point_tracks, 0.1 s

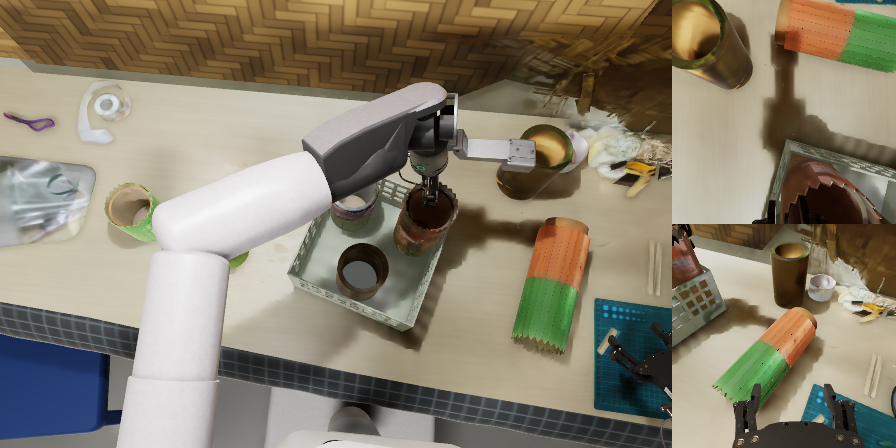R 501 189 801, -22 -60 77, 96 -26 7, 70. L 175 -59 879, 20 29 94, -9 96 -28, 27. Camera 1010, 0 -27 -96
0: (694.0, 401.0, 0.708)
1: (611.8, 344.9, 0.798)
2: (661.6, 330.1, 0.804)
10: (430.5, 164.8, 0.767)
11: (431.2, 203.5, 0.872)
12: (432.2, 179.6, 0.885)

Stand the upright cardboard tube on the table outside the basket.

10: (429.0, 164.8, 0.769)
11: (430.0, 204.4, 0.874)
12: (431.0, 178.8, 0.888)
